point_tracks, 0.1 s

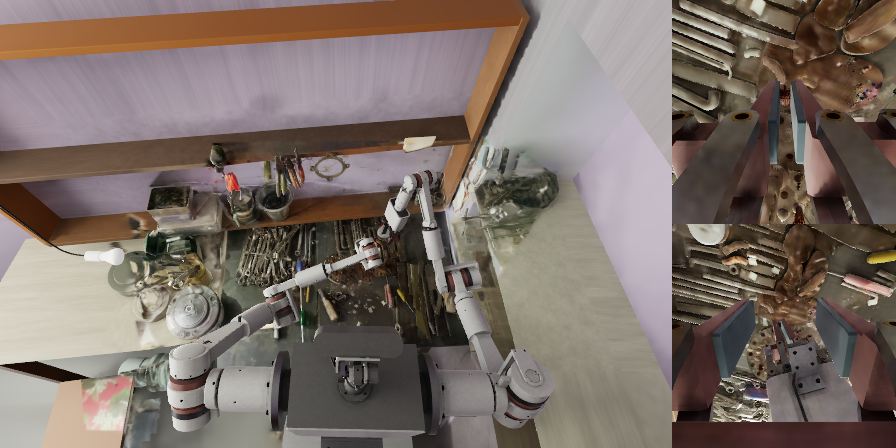R 191 50 1320, -11 56 82, 35 80 -50, 43. L 107 144 1432, 2 27 96, 42 87 -25, 7. Camera 1351, -1 -55 -83
0: (394.3, 219.2, 1.222)
1: (383.0, 230.6, 1.336)
2: (390.0, 244.2, 1.305)
10: (363.7, 253.6, 1.316)
11: (363.6, 262.1, 1.428)
12: (360.7, 256.1, 1.435)

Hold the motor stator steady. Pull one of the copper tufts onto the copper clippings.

0: (393.4, 220.3, 1.224)
1: (381.9, 231.7, 1.338)
2: (389.0, 245.4, 1.306)
10: (364.0, 257.4, 1.335)
11: (363.3, 264.6, 1.448)
12: (361.2, 260.3, 1.453)
